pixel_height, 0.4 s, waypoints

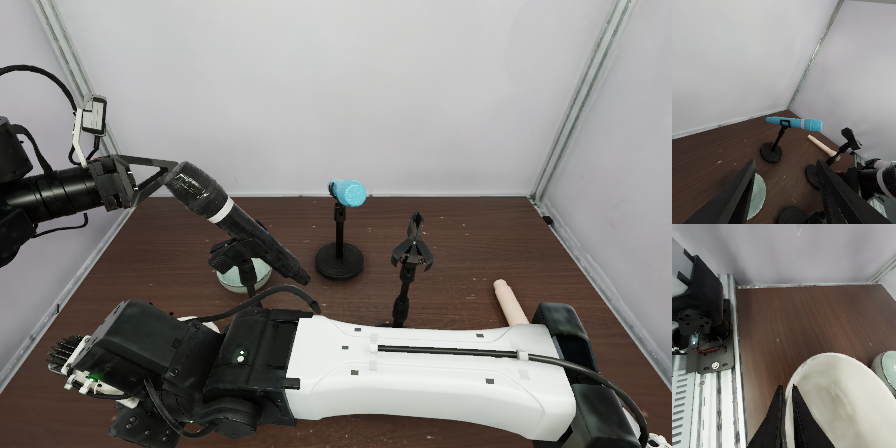R -232 424 199, -68 68 29, 23 -18 96, 11. L -247 261 446, 81 6 59, 56 -40 -73, 63. Camera 581, 0 63 77, 100 0 0

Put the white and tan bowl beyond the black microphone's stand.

R149360103504489508489 L166168319500500500501
